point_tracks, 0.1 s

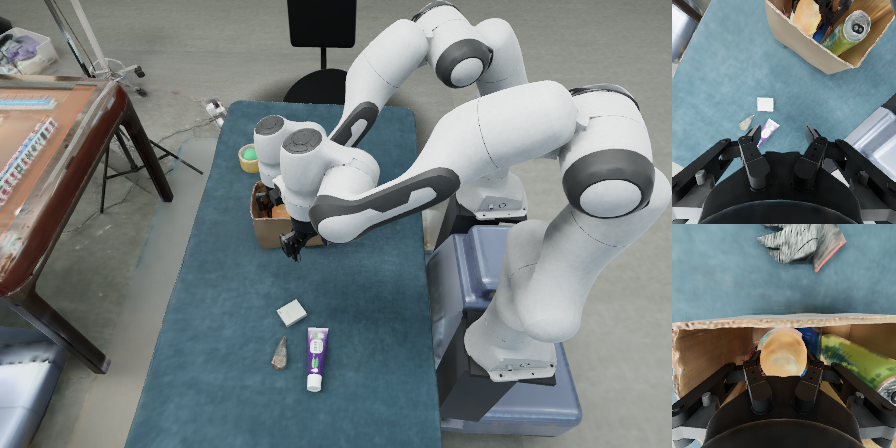R -153 -31 1300, 1 61 79, 100 -8 5, 63. L -57 56 1025, 0 61 79, 81 -47 36, 69. Camera 1101, 0 -61 -79
0: (279.2, 185.5, 1.205)
1: (269.3, 214.5, 1.297)
2: (297.8, 212.4, 1.302)
10: (308.5, 215.9, 0.930)
11: (327.0, 239.1, 1.041)
12: (294.9, 258.1, 1.009)

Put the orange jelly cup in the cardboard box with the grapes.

0: (279.2, 185.5, 1.204)
1: (266.8, 214.7, 1.297)
2: (300.3, 212.2, 1.302)
10: (308.5, 215.8, 0.930)
11: (326.9, 239.2, 1.041)
12: (294.8, 258.0, 1.009)
